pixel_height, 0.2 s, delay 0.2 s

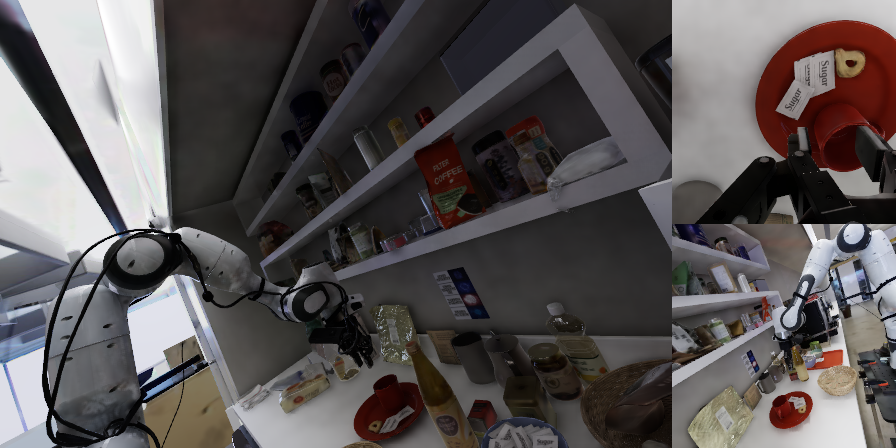R -63 333 874, 3 98 17, -69 -10 71, 39. Camera 557, 5 -10 99, 90 43 0

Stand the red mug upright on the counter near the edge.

R376365185506492497501
